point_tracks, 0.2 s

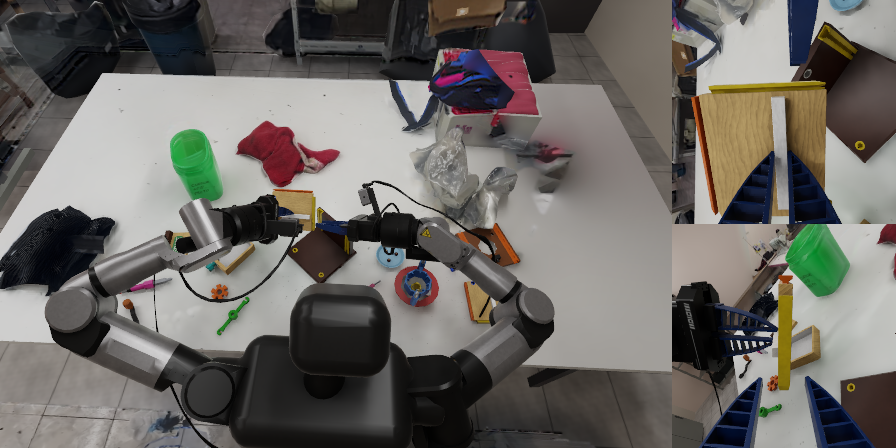R -33 4 999, -94 -10 34, 35 -15 92, 36. L -127 -20 1011, 51 -12 85, -2 99 16, 10. Camera 1051, 0 -55 -83
0: (367.0, 230.0, 0.958)
1: (319.3, 227.0, 0.973)
2: (327.4, 223.8, 1.025)
10: (258.1, 221.7, 0.909)
11: (288.7, 222.0, 1.013)
12: (288.8, 210.8, 1.008)

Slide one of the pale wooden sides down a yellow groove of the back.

0: (366.6, 230.2, 0.959)
1: (318.9, 227.3, 0.974)
2: (327.0, 224.1, 1.026)
10: (258.5, 222.0, 0.909)
11: (289.2, 220.3, 1.012)
12: (289.3, 212.9, 1.009)
